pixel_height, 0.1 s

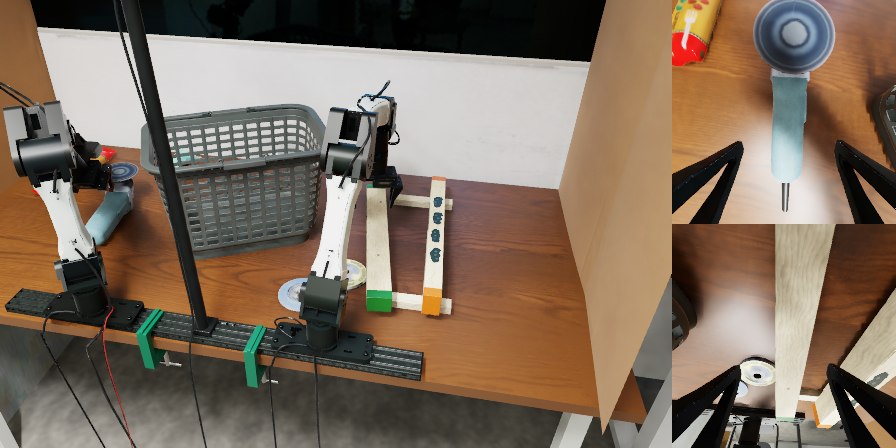R 96 734 1173, -1 100 -9, 100 1 1, 85. L -610 719 1215, 4 87 50, 100 -1 -6, 87. Camera 853, 0 56 83, 100 -1 0

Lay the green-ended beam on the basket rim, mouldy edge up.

R376209107498504498501 L094196113497501501499
